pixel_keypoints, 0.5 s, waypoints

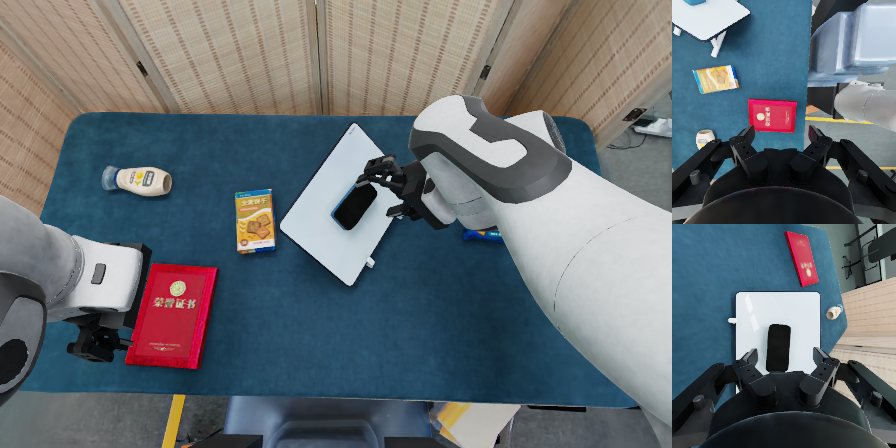R 76 -51 747, -63 20 75, -68 -60 -42, 85. L -293 124 556, 1 40 91, -2 91 -40, 85. Camera 863, -1 -37 -93

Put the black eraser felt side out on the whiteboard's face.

done
